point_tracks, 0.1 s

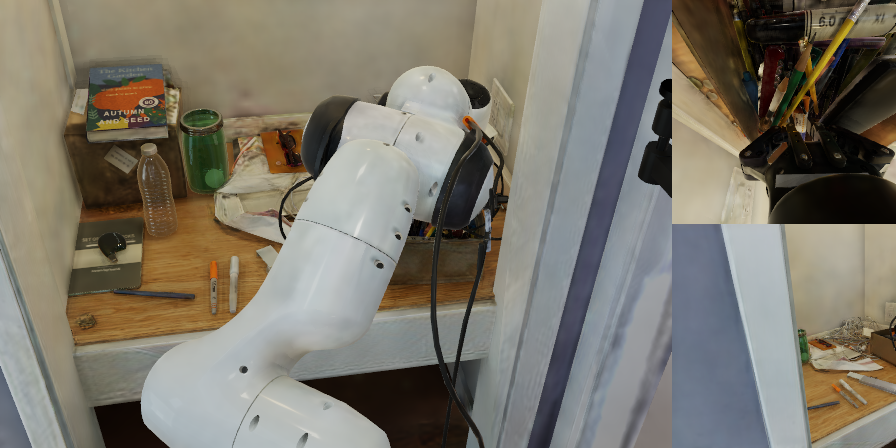R 197 -47 1502, -4 47 88, -100 -8 -1, 25. Camera 961, 0 -79 -62
0: (446.0, 167.8, 1.396)
1: (446.9, 201.1, 1.502)
2: (424.3, 199.4, 1.502)

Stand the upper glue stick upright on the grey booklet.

0: (438.8, 139.2, 1.353)
1: (437.9, 179.8, 1.453)
2: (427.4, 179.3, 1.454)
